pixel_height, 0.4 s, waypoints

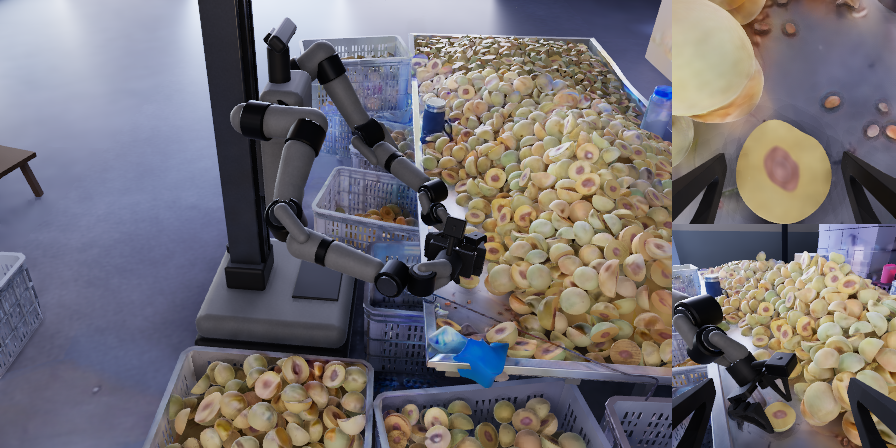R 293 806 1110, 47 4 88, 88 1 -47, 89. L 359 1025 1254, 37 77 -52, -81 0 -58, 77. Base. Camera 1461, 0 56 83, 100 0 0

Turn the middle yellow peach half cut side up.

R463240658500500499501 L467274438500500500501 B500500500
